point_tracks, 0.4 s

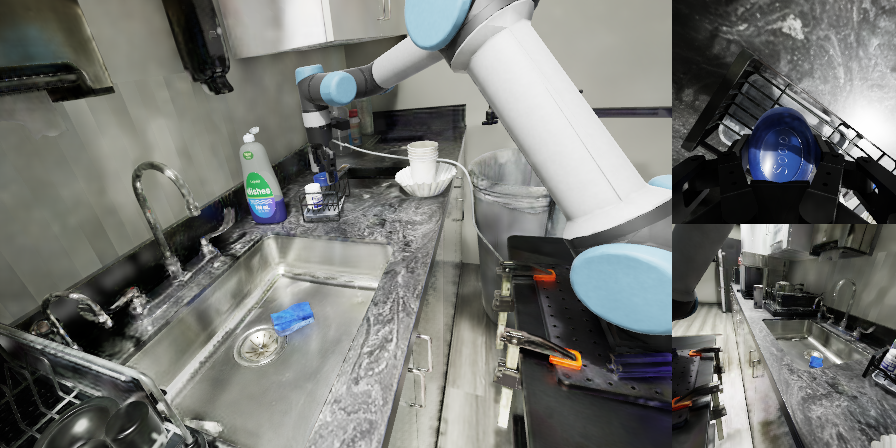R -29 -145 992, 14 88 46, 41 37 -83, 53. Camera 574, -15 -88 -46
0: (320.0, 136.6, 0.936)
1: (322.0, 173.3, 1.022)
2: (331.4, 179.2, 0.961)

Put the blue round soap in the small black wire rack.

0: (317.9, 138.8, 0.941)
1: (322.8, 176.7, 1.009)
2: (326.8, 179.4, 0.981)
